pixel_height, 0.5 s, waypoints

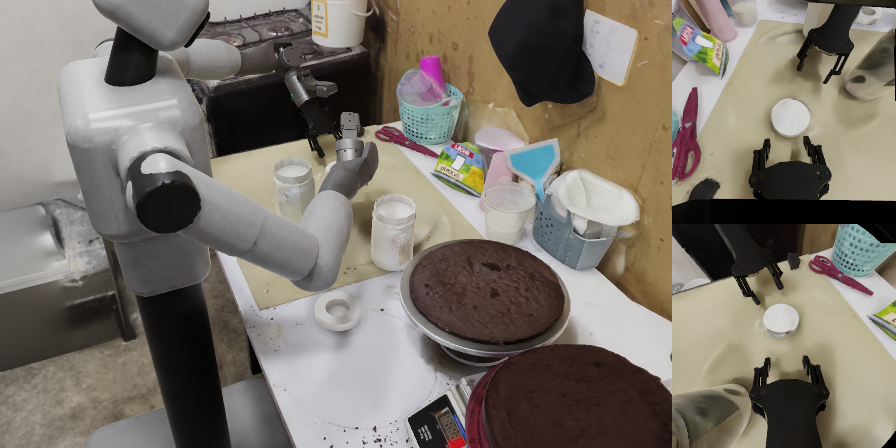R 26 879 1293, -1 70 71, 100 -1 2, 60. L -13 882 1456, 45 70 -55, -78 0 -63, 61. Camera 930, 0 61 79, 100 0 0

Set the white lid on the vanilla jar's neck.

R347186041500500500499 L331153039501502501499
